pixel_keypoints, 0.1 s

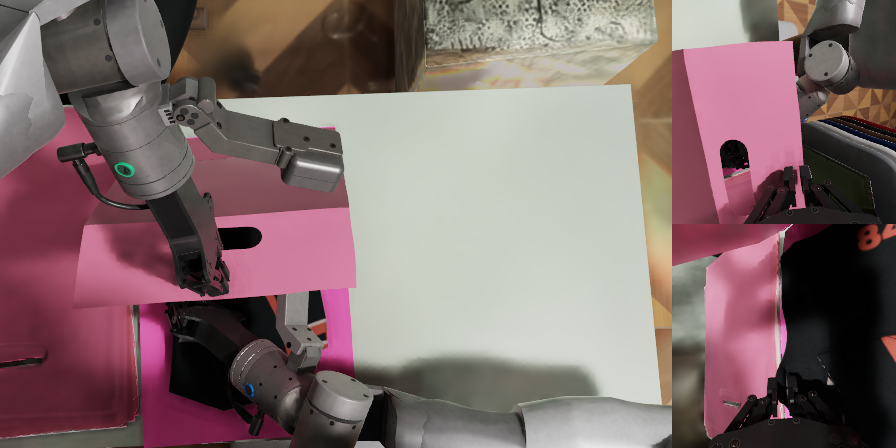R -175 84 927, -66 -39 64, 66 9 74, 9. L -101 49 711, 20 63 75, 7 75 -66, 6. Camera 985, 0 -21 -98

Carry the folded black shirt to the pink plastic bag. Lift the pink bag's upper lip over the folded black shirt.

R408692502338614506352614499 L334446500383599503384571497
